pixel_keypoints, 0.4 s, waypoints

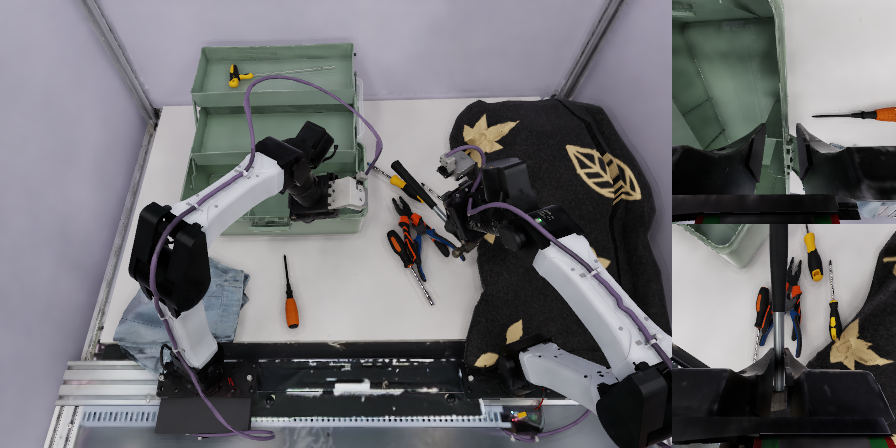R 225 -1 868, -38 -14 91, 82 -51 26, 12. L -56 -28 962, 31 32 89, -2 94 -33, 36. Camera 948, -4 -50 -86

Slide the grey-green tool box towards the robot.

R649498496601486494608478490 L430418435460468445458434442
